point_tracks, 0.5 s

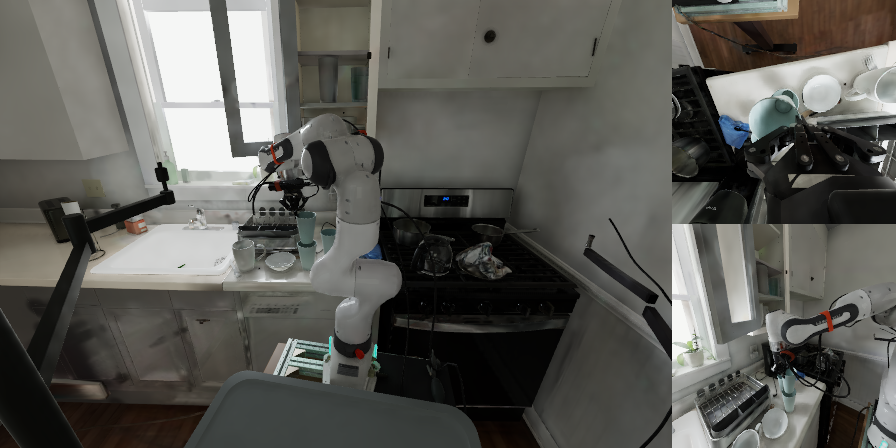R -173 -35 1212, 12 92 36, -98 5 20, 3. Camera 705, 0 -92 -39
0: (292.0, 189.6, 1.168)
1: (299.3, 215.9, 1.210)
2: (294.4, 216.1, 1.214)

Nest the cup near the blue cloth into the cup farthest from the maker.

0: (293.2, 206.1, 1.198)
1: (300.0, 231.1, 1.241)
2: (295.7, 231.2, 1.245)
